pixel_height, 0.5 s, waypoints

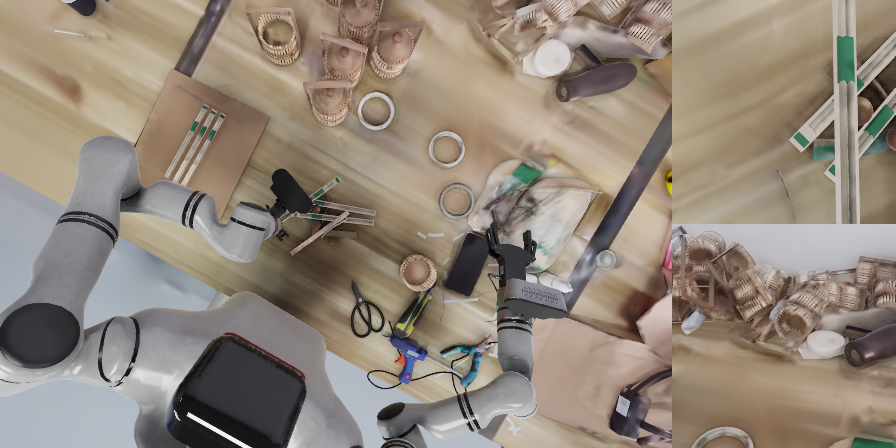R 371 764 -62, 23 58 78, 96 -1 -27, 66. L -145 885 -48, -3 100 -3, 58 -1 -82, 9. Camera 961, 0 100 -6, 100 0 0

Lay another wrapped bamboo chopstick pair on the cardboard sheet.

L205189074503464498491
